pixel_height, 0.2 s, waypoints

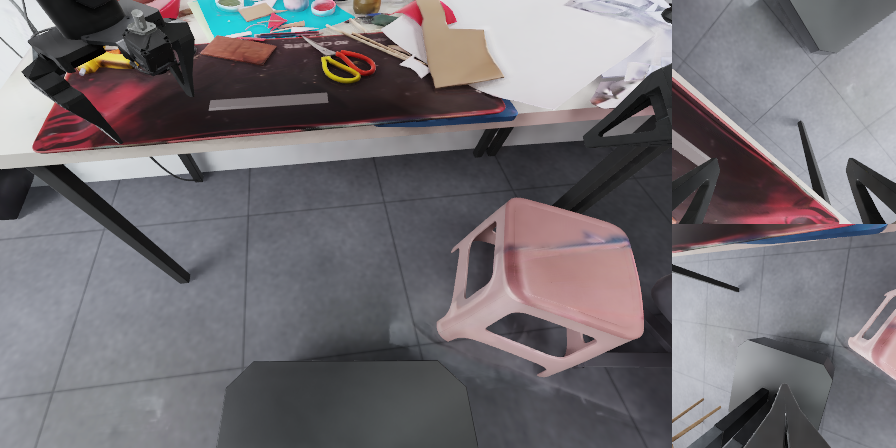R 282 228 243, -45 85 26, 89 40 23, 0. L -217 236 296, 8 100 -6, -59 0 -80, 99. Base. Camera 364, 0 86 51, 100 0 0

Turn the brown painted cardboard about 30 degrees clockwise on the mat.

R598137136500500500500 L151109128500500500499 B510500499
